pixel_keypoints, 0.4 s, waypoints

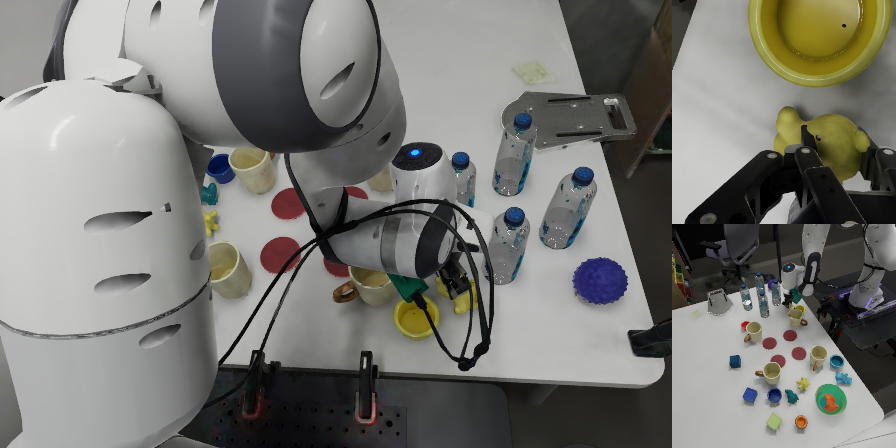R 210 117 849, 31 61 73, -38 -63 68, 33. Camera 856, -17 -54 -83

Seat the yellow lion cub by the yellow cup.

R603538498615598511608587485
